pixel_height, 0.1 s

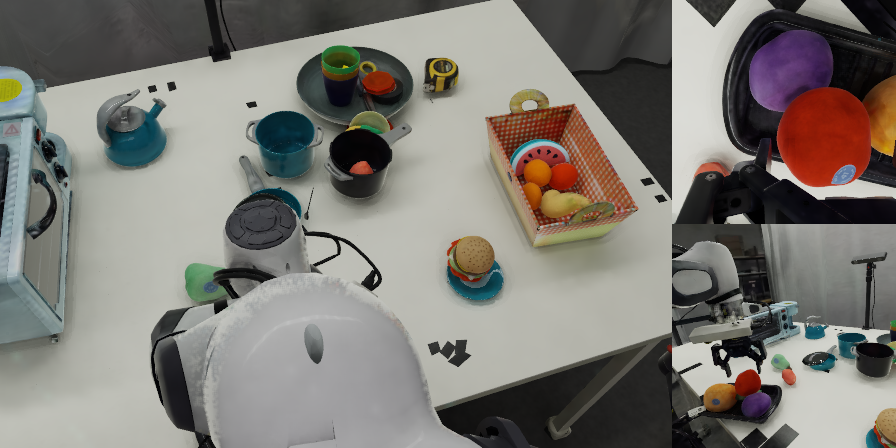R -70 817 331, 1 100 0, -49 1 -87, 88. Camera 926, 0 82 57, 100 0 0

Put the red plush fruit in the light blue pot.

R284365090499506501500
